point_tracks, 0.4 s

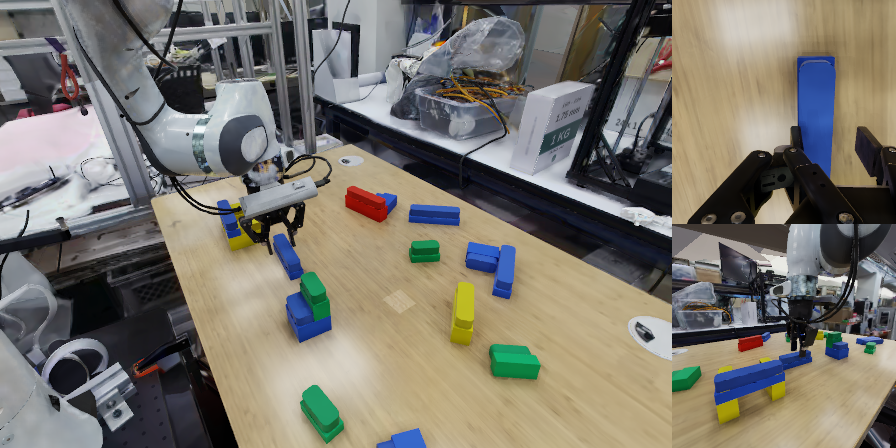R -122 45 758, 11 81 57, -91 31 -27, 46. Camera 508, -5 -83 -56
0: (268.6, 197.8, 0.690)
1: (295.0, 239.6, 0.767)
2: (266.2, 249.6, 0.749)

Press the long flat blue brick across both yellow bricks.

0: (275.2, 190.2, 0.685)
1: (297.2, 234.6, 0.763)
2: (268.1, 243.3, 0.741)
